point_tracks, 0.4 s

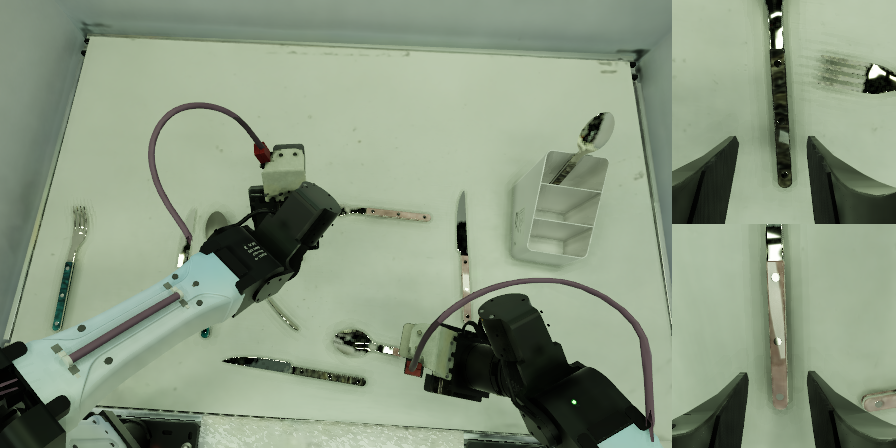R 162 208 654, -53 12 84, 22 -94 27, 37. L -75 -3 705, -3 -42 91, 100 -5 1, 43. Camera 749, -1 -28 -96
0: (511.9, 374.4, 0.554)
1: (440.0, 380.2, 0.647)
2: (445.5, 341.9, 0.662)
10: (284.3, 258.1, 0.596)
11: (309.3, 220.9, 0.705)
12: (270.8, 222.9, 0.704)

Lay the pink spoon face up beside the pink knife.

0: (505.0, 374.1, 0.582)
1: (437.1, 379.2, 0.675)
2: (441.8, 343.0, 0.689)
10: (284.4, 258.2, 0.596)
11: (309.4, 220.9, 0.705)
12: (270.6, 222.9, 0.704)
